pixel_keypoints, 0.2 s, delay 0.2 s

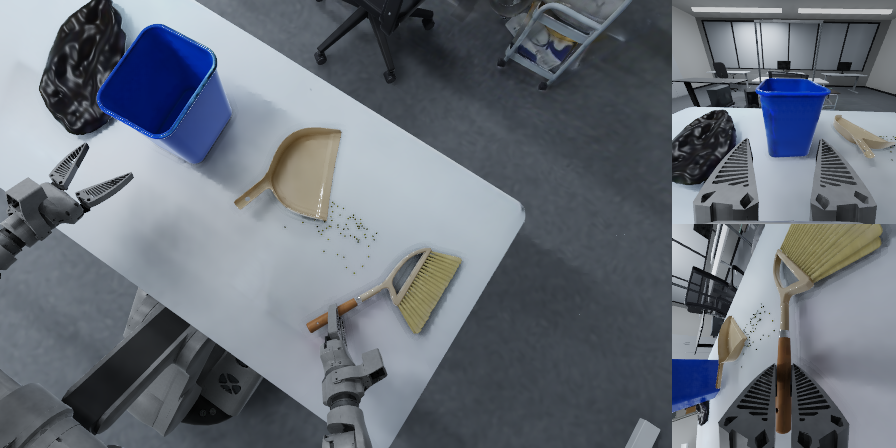R -1 222 1045, -8 -58 81, 31 76 57, 25. L -526 -142 967, 50 -70 51, 84 53 -11, 119. Camera 1104, 0 -18 -98

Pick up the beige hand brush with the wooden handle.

R505693501500630508502637495 L229460500295430500250386500
